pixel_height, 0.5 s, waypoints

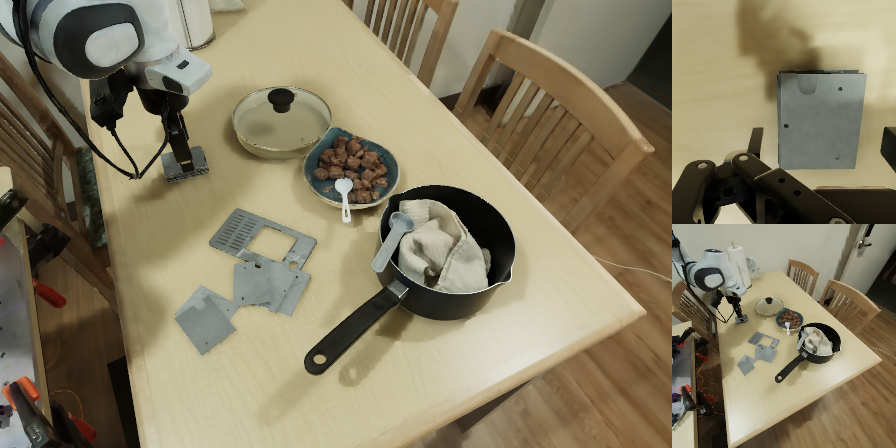R -265 552 587, 0 100 0, -38 0 93, 84. Camera 586, 3 79 61, 100 -4 0

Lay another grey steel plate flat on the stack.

R195170071499456499504
